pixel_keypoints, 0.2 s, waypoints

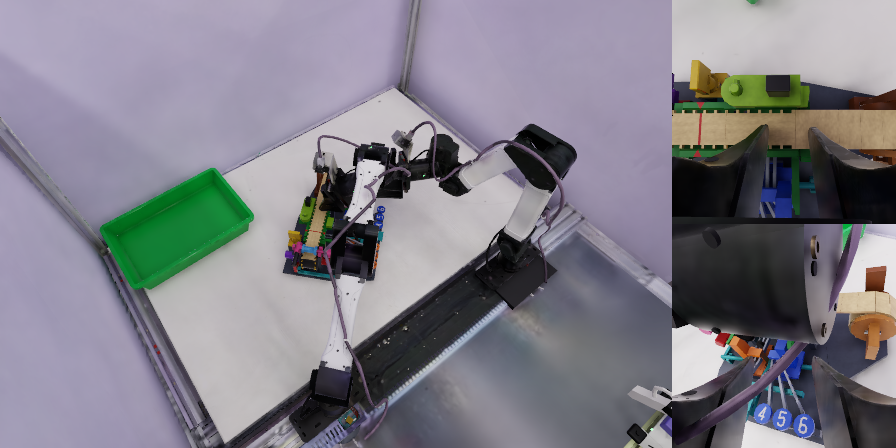R 105 -101 1144, -99 13 -4, -11 -59 80, 51. L -34 -64 1162, -83 17 53, 18 -82 55, 38. Camera 1055, 0 -55 -83

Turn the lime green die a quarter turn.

R581436500541456497536434503 L522449486486447487481475482
